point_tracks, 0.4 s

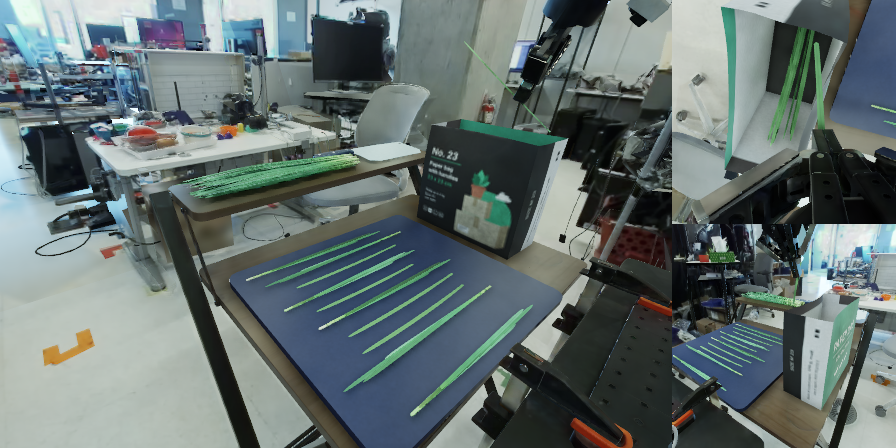R 320 -222 570, -12 66 74, -64 52 -57, 5. Camera 361, 4 -89 -46
0: (568.7, 14.5, 0.481)
1: (526.4, 91.7, 0.577)
2: (521.8, 96.0, 0.563)

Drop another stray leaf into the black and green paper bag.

0: (559.6, 42.2, 0.533)
1: (519.6, 108.1, 0.629)
2: (513.9, 110.5, 0.620)
